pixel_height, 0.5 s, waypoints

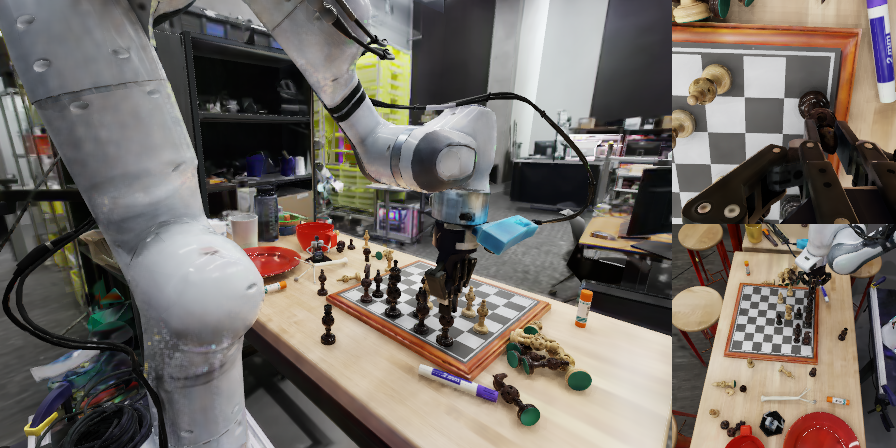R 202 301 543, -1 100 0, -75 0 -66, 15. Camera 399, 0 26 97, 100 0 0

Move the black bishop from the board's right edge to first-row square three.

R440222251500500500485
